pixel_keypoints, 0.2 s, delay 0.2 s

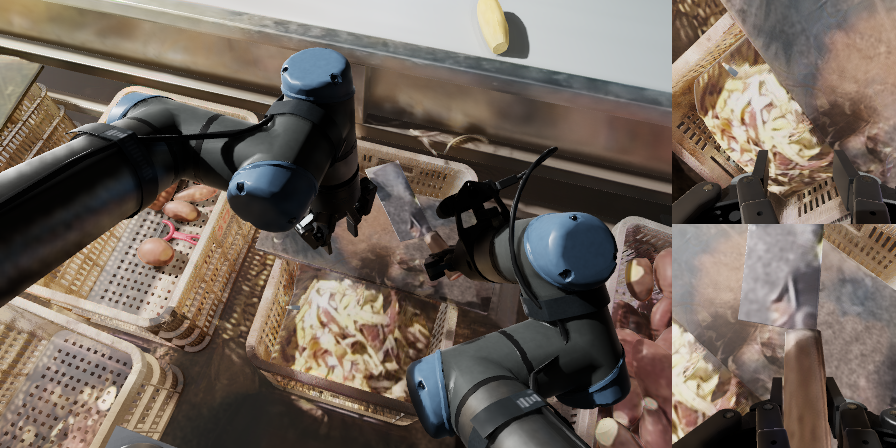R 180 52 713, -17 9 98, 91 -38 19, 29. L 6 23 697, 8 58 81, 80 -52 29, 47. Camera 1053, -1 -47 -88

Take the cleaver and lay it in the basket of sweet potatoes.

R578505492547519496556511489 L491334522530423479490453482
